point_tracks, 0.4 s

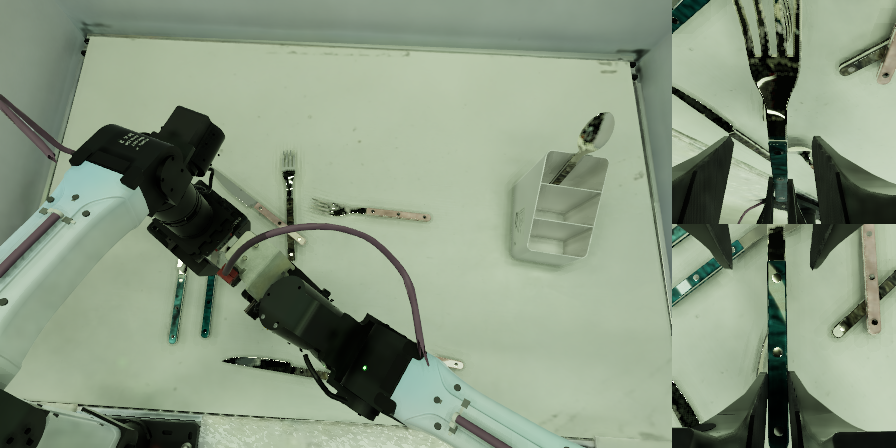R -88 96 625, -60 -30 74, 63 -75 21, 12. L -158 46 643, 6 36 93, 64 -73 24, 49. Camera 749, -1 -28 -96
0: (323.1, 330.1, 0.535)
1: (268.0, 299.0, 0.621)
2: (282.6, 281.8, 0.628)
10: (201.9, 226.5, 0.531)
11: (246.3, 237.9, 0.651)
12: (213.7, 272.6, 0.634)

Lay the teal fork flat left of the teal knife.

0: (321.9, 328.9, 0.534)
1: (269.0, 293.1, 0.620)
2: (278.3, 282.4, 0.624)
10: (205.5, 229.8, 0.531)
11: (251.6, 240.3, 0.650)
12: (219.4, 275.7, 0.635)
